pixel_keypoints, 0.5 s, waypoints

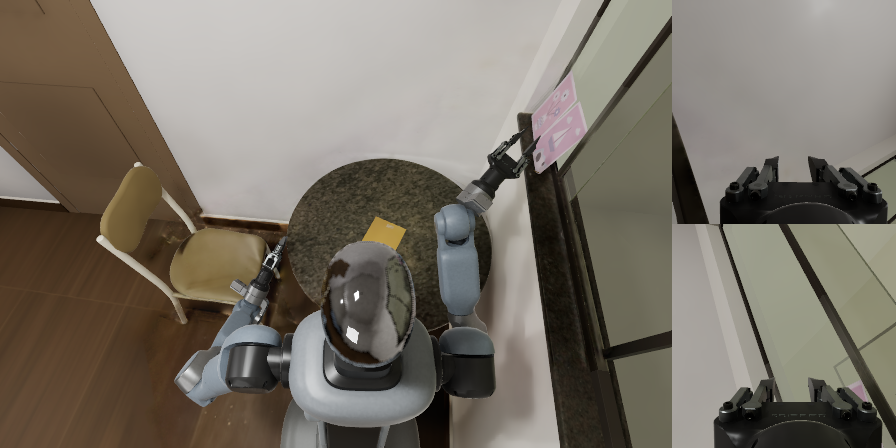R 493 -227 967, 64 -76 -9, 77 64 -2, 35. L -181 54 1343, 47 -88 -4, -7 0 -100, 33. Camera 1252, -1 -54 -84

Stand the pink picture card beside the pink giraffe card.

done
